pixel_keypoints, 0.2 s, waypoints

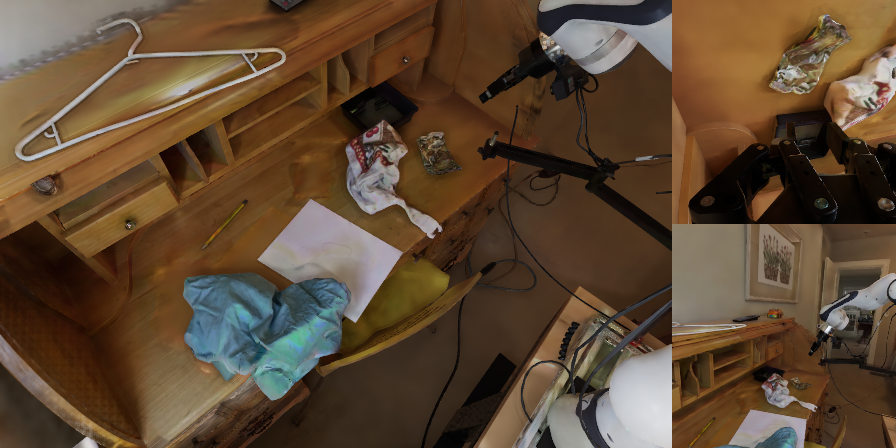R 365 -309 974, -47 30 83, -69 46 -56, 31. Camera 1054, 0 -52 -86

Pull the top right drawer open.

R700291519664331519652341516
